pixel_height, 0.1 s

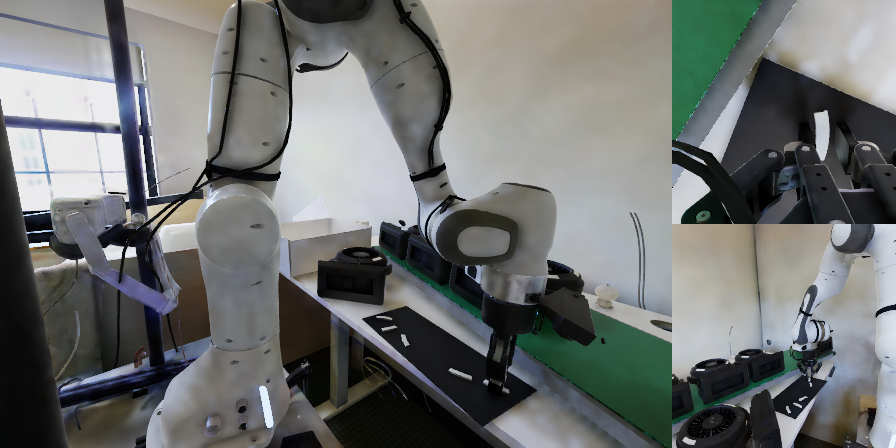R 289 365 416, 0 100 0, -63 0 -78, 22. Camera 381, 0 20 98, 100 -1 0

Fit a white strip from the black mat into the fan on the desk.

R496382017500500500501
